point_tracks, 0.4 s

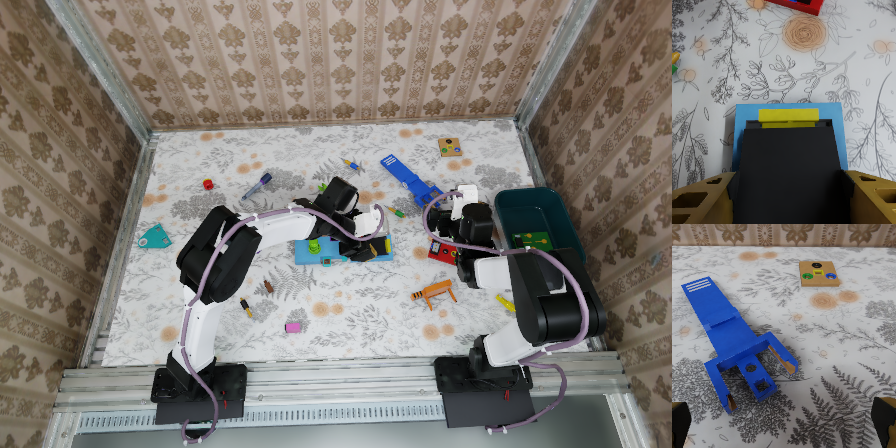R 284 -43 994, -2 -58 82, 100 -6 -2, 93. L 88 47 1003, 69 33 64, 5 87 -50, 51. Camera 939, -2 -49 -87
0: (464.7, 235.7, 0.896)
1: (428.1, 207.9, 0.995)
2: (474.1, 205.1, 0.993)
10: (338.2, 227.1, 0.926)
11: (372.8, 255.7, 0.985)
12: (370.1, 230.2, 1.020)

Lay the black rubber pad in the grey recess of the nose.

0: (464.7, 235.6, 0.896)
1: (428.2, 207.8, 0.995)
2: (474.1, 205.1, 0.993)
10: (339.3, 226.9, 0.930)
11: (378.1, 250.0, 0.984)
12: (376.3, 228.7, 1.011)
